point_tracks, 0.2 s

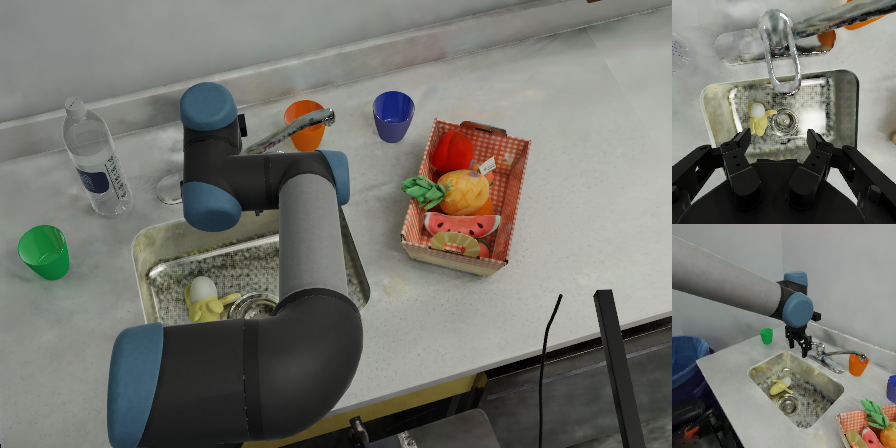R -171 -19 1443, 1 49 87, 99 -14 7, 76. Camera 1356, 0 -51 -86
0: (222.4, 172.6, 1.338)
1: (202.0, 216.1, 1.440)
2: (260.4, 208.1, 1.446)

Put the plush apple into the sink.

0: (258.4, 142.9, 1.302)
1: (234.9, 185.1, 1.408)
2: (294.9, 182.1, 1.410)
